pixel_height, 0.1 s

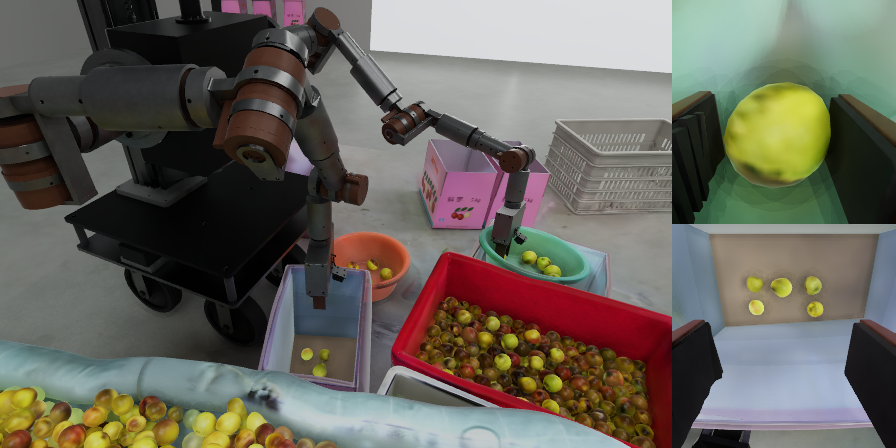R -33 644 668, 0 100 0, -8 0 -100, 57. L 472 730 918, -4 98 -19, -58 -17 -79, 40. Base. Camera 952, 0 56 83, 100 0 0

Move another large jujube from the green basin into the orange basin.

R321293308500500500499 L501253226500501500494 B500500500
